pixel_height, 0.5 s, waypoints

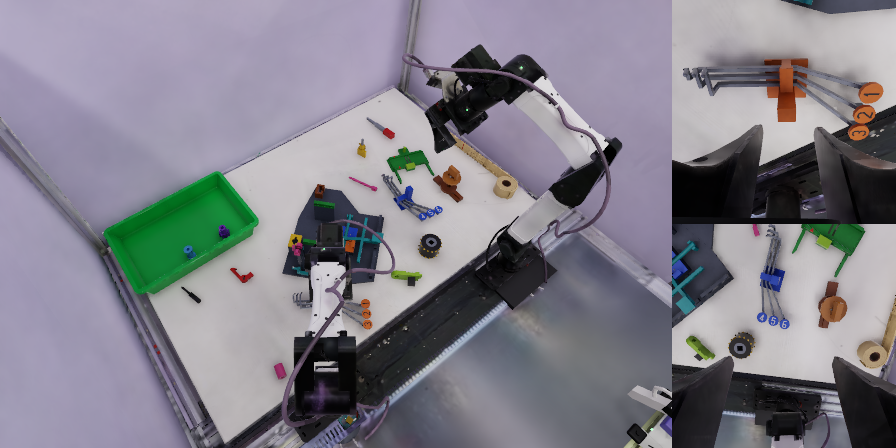R 277 750 758, -35 86 36, 73 1 68, 87. L -18 961 422, -1 96 27, 100 0 5, 48. Camera 1055, 0 83 55, 100 0 0

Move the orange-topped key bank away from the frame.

R449137305499501500500 L331303058498500500501
